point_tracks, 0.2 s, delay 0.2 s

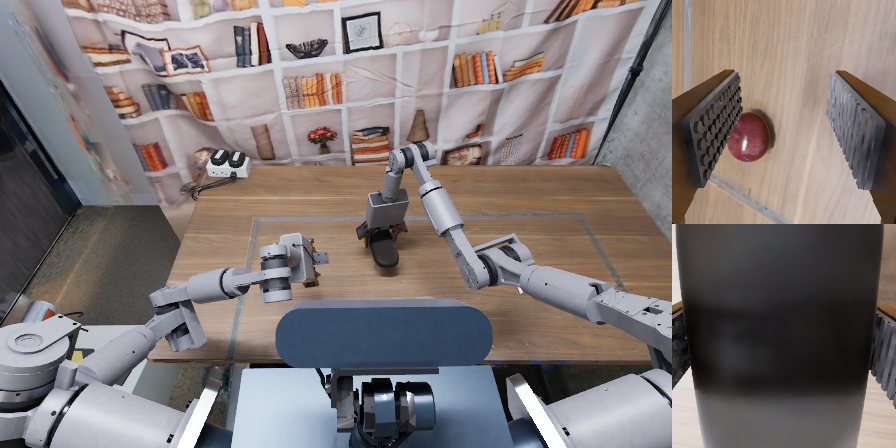R 124 49 1130, -3 58 81, 98 -15 14, 69. L -55 99 980, 16 16 97, 13 97 -18, 43. Camera 917, 0 -68 -73
0: (384.9, 216.1, 1.032)
1: (364.4, 243.8, 1.123)
2: (394.5, 238.8, 1.136)
10: (302.2, 260.6, 0.863)
11: (315.3, 276.9, 0.974)
12: (312.2, 251.6, 0.985)

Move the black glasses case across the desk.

0: (378.2, 229.0, 1.061)
1: (359.6, 254.2, 1.154)
2: (388.0, 250.8, 1.163)
10: (326.7, 270.0, 0.862)
11: (341.2, 278.9, 0.975)
12: (347.5, 258.3, 0.974)
